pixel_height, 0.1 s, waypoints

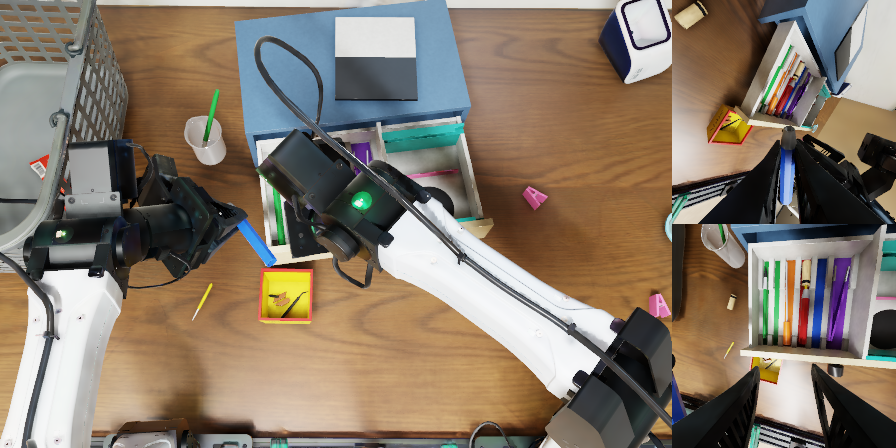R -18 718 253, -18 94 30, 97 12 21, 49. L -122 693 252, 61 70 38, 49 -70 51, 14. Camera 898, 0 94 33, 100 0 0

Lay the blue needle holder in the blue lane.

R303247219493474536501 L244216190511513509486
